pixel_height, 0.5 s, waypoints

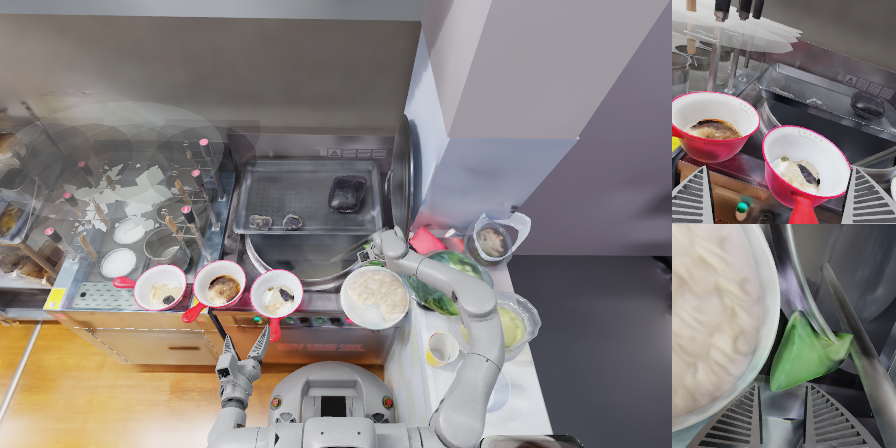R 205 1331 777, 9 93 37, -33 -32 89, 40. L -244 1226 443, -2 38 93, 95 -29 14, 119. Camera 1429, 2 82 57, 100 -2 0

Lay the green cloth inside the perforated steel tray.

R379257097501535528518
